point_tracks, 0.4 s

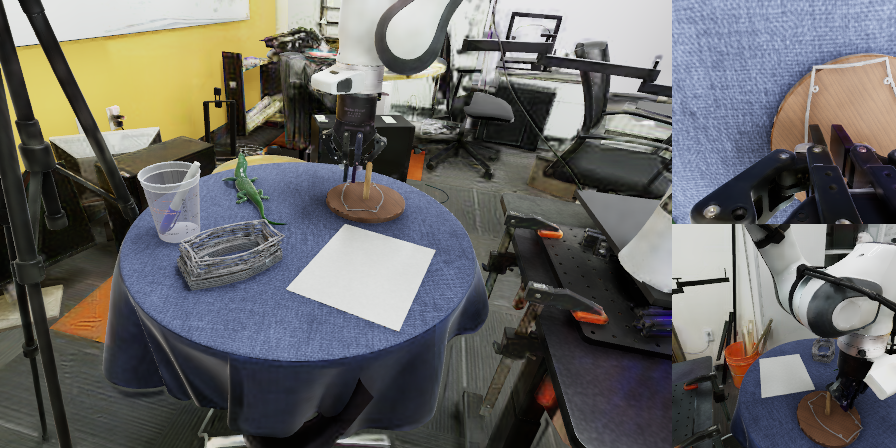R 29 -100 807, -7 87 49, 98 14 -10, 13. Camera 378, 6 -85 -52
0: (355.8, 116.5, 0.748)
1: (342.2, 174.3, 0.809)
2: (358.0, 176.3, 0.805)

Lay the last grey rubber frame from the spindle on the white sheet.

0: (350.0, 128.1, 0.764)
1: (337.5, 183.4, 0.828)
2: (353.4, 185.4, 0.824)
